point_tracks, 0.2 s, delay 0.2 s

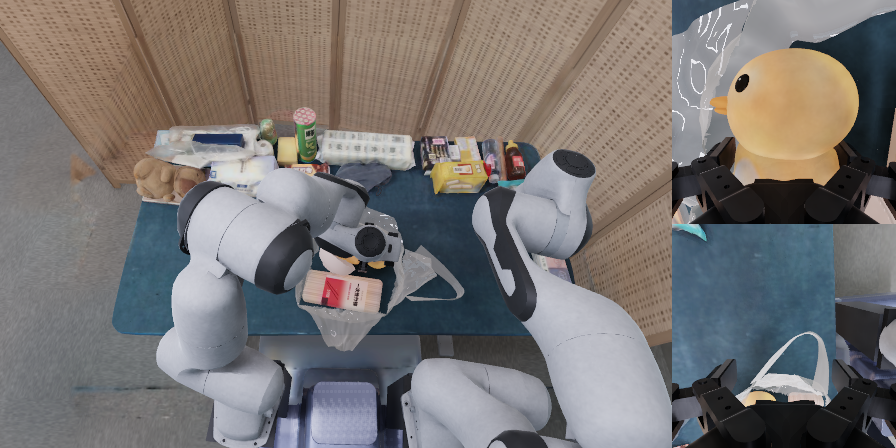R 374 51 937, -5 46 88, -12 88 -47, 85. L 89 74 1207, 4 10 99, -15 98 -9, 85. Camera 1160, 2 -46 -89
0: (516.4, 221.7, 0.831)
1: (491.9, 226.0, 0.962)
2: (495.0, 265.9, 0.913)
10: (366.7, 246.3, 1.088)
11: (362.7, 265.1, 1.202)
12: (367.7, 231.2, 1.212)

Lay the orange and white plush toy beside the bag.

10: (366.9, 246.1, 1.088)
11: (364.0, 257.6, 1.204)
12: (366.9, 238.1, 1.210)
